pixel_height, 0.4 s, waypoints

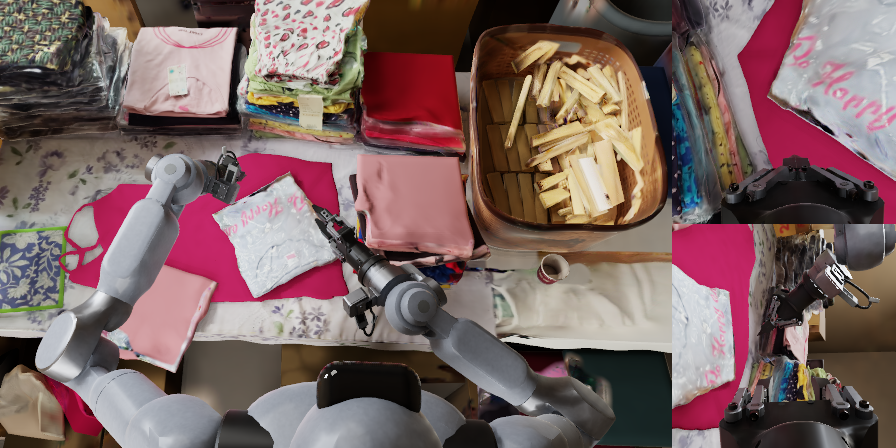R -30 1025 498, -60 26 76, -12 -96 24, 44. L -213 1164 673, 28 82 50, -40 57 -72, 0. Camera 1248, 1 91 42, 100 -1 0

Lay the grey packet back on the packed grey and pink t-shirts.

R304273055488501483499 L244175085500500500500
